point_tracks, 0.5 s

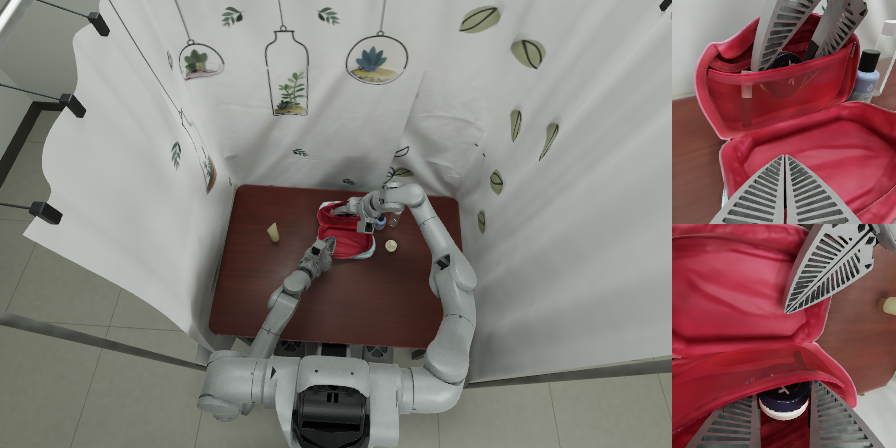R 27 -39 1432, -46 12 88, -89 -13 -44, 56. L -14 63 1461, 38 -46 80, 89 43 -18, 0. Camera 1365, 2 -43 -90
0: (358.6, 209.3, 1.327)
1: (351.3, 215.5, 1.449)
2: (334.2, 212.7, 1.416)
10: (319.7, 255.8, 1.365)
11: (334.6, 241.0, 1.459)
12: (330.1, 238.8, 1.463)

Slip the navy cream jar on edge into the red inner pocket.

0: (358.8, 208.5, 1.333)
1: (350.8, 215.5, 1.454)
2: (335.1, 212.9, 1.423)
10: (319.7, 256.2, 1.366)
11: (334.5, 241.5, 1.461)
12: (330.1, 239.3, 1.465)
